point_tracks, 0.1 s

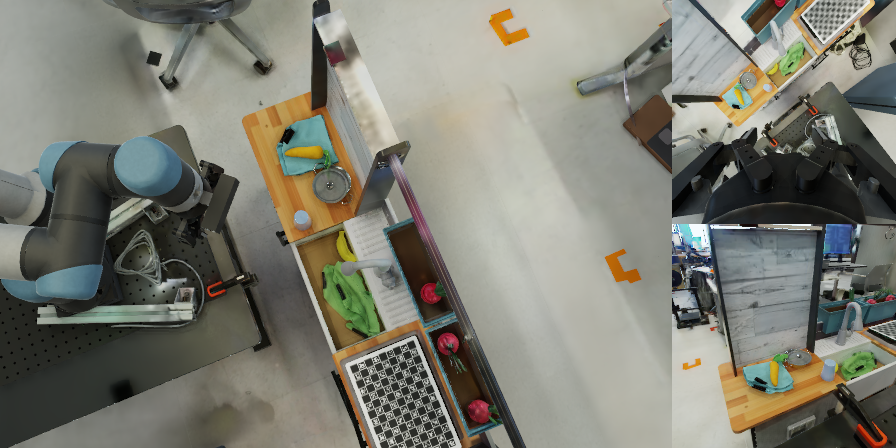R -233 -25 1001, 8 19 98, -33 93 -16, 85. Camera 1481, 0 -18 -98
0: (188.2, 194.9, 0.883)
1: (220.6, 184.7, 1.009)
2: (200.1, 237.2, 0.993)

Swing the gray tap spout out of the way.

0: (231.7, 200.9, 0.920)
1: (258.5, 188.8, 1.045)
2: (244.2, 241.1, 1.029)
